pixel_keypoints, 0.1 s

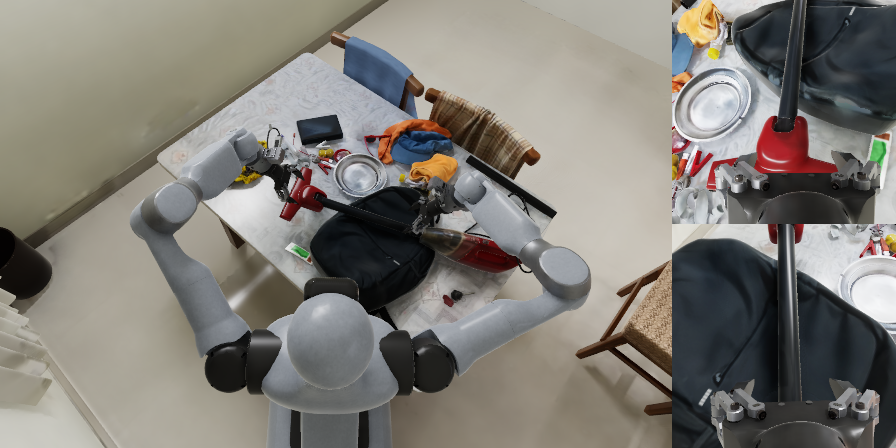R 239 -10 1369, -49 29 82, 31 -83 47, 90. L -120 -109 1363, 50 39 77, -19 92 -34, 90. Camera 1318, 1 -49 -87

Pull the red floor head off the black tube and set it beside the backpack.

R594479500 L445422507462471506470429506
